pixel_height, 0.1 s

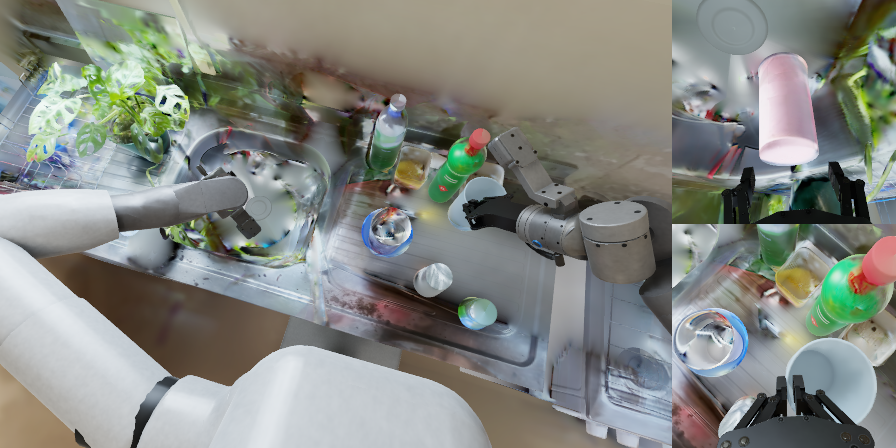R 250 565 220, -26 83 49, 87 -2 49, 6. L -306 756 346, -37 83 42, -74 0 -67, 71. Camera 923, 0 95 31, 100 0 0

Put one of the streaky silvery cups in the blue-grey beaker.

R434205374502485503494 L216187167500500500501
